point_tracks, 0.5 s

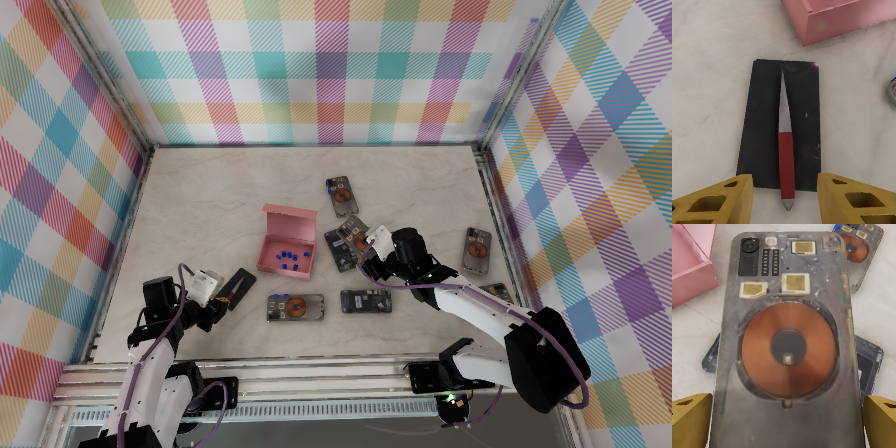R 100 71 961, -45 -21 87, 73 -65 22, 72. L -301 189 932, 32 -14 94, 88 42 -24, 31. Camera 965, 2 -52 -86
0: (402.0, 265.5, 0.856)
1: (361.5, 263.1, 0.950)
2: (386.6, 239.7, 0.971)
10: (183.9, 316.4, 0.820)
11: (225.6, 303.4, 0.926)
12: (209.4, 294.0, 0.938)

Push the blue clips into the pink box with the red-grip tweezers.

0: (404.5, 261.2, 0.904)
1: (374.4, 253.1, 1.012)
2: (399.0, 244.5, 1.024)
10: (183.5, 315.8, 0.819)
11: (225.8, 302.9, 0.924)
12: (209.5, 293.2, 0.937)
